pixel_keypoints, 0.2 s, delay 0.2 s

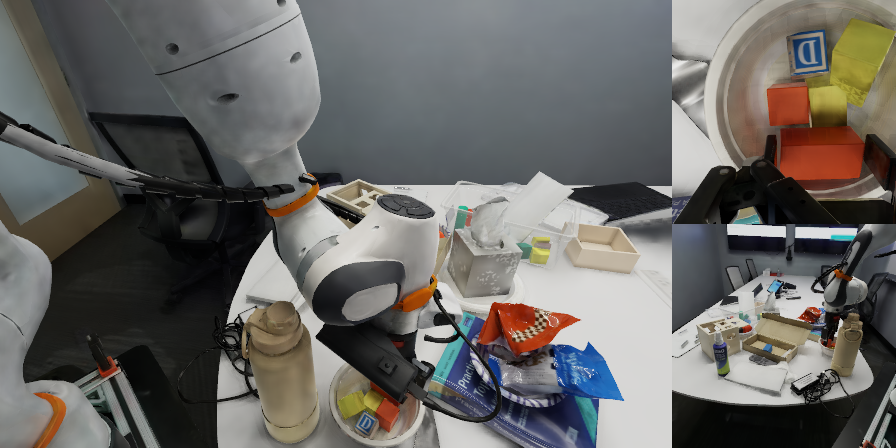R 85 272 560, 1 86 51, -73 -34 59, 67. Camera 587, -3 -85 -53

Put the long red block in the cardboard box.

R555666502570761505531716499
